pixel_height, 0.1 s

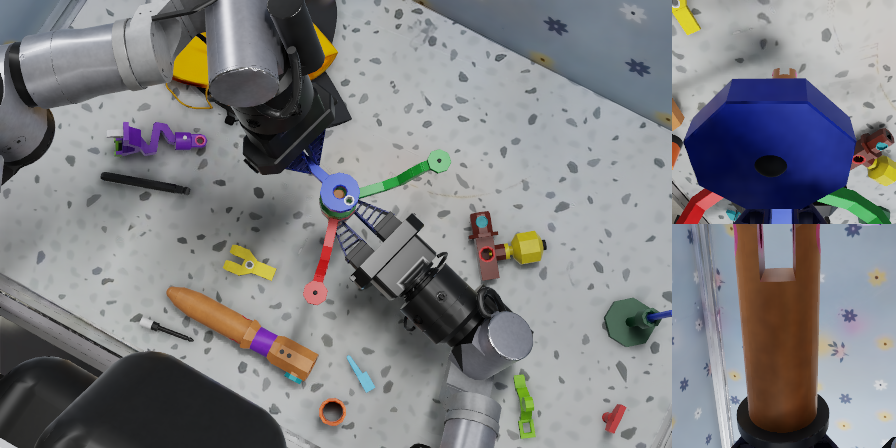R -2 1145 242, -72 0 70, -70 0 -72, 22. L -32 1046 272, 18 97 -17, 69 0 72, 12. Camera 1317, 0 98 18, 100 0 0

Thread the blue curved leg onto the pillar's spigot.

R334204172500500500478 L310165264500500500488
